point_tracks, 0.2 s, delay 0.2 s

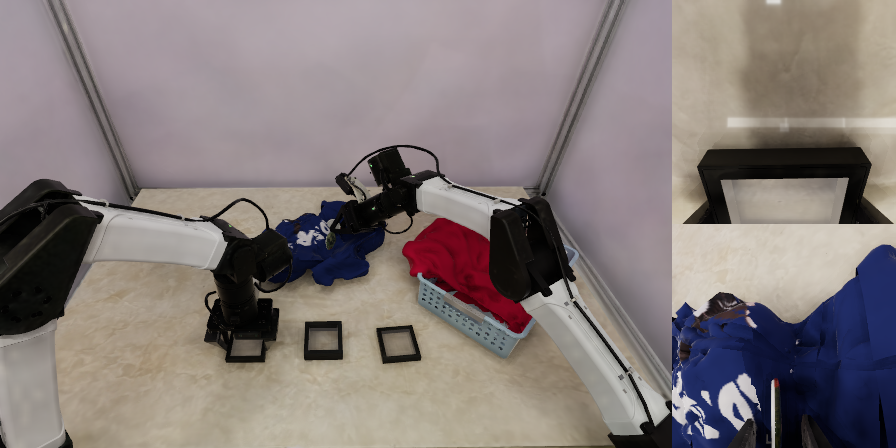R 7 8 915, -72 34 60, 63 -6 78, 27. L -163 220 726, -2 78 63, 100 0 3, 69. Camera 648, 0 -77 -64
0: (379.7, 208.4, 0.843)
1: (332.6, 228.0, 0.897)
2: (345.2, 226.7, 0.933)
10: (238.5, 300.6, 0.650)
11: (271.5, 343.3, 0.727)
12: (222.9, 343.7, 0.724)

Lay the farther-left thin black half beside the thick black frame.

0: (379.9, 208.1, 0.841)
1: (332.8, 227.7, 0.895)
2: (345.1, 226.3, 0.931)
10: (239.0, 298.1, 0.649)
11: (269.3, 341.0, 0.726)
12: (226.9, 341.5, 0.724)
